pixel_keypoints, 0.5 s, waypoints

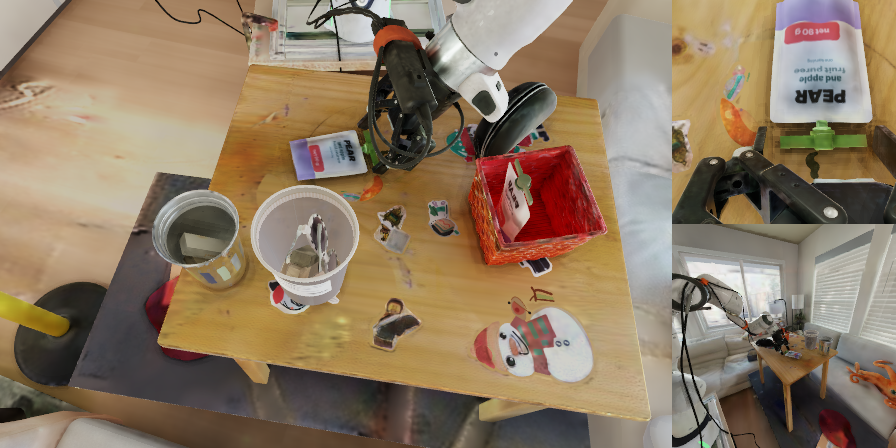R 52 -117 675, -56 49 67, -23 -87 44, 85. Camera 557, -1 -46 -89

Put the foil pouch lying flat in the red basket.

R584308505541427505524352504
